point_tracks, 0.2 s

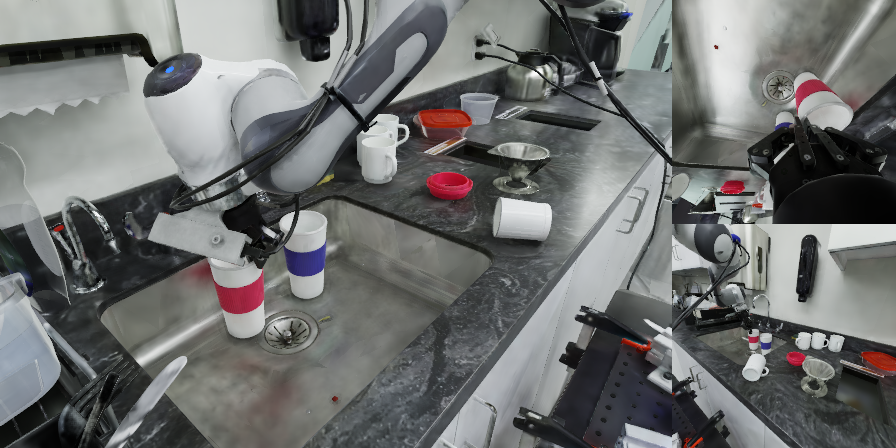R -132 57 717, 12 63 77, -92 -22 32, 7. Camera 410, -2 -87 -49
0: (234.5, 211.2, 0.625)
1: (263.3, 260.5, 0.713)
2: (249.5, 256.7, 0.721)

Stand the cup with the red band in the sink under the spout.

0: (234.3, 211.3, 0.625)
1: (262.4, 260.5, 0.713)
2: (249.9, 257.0, 0.721)
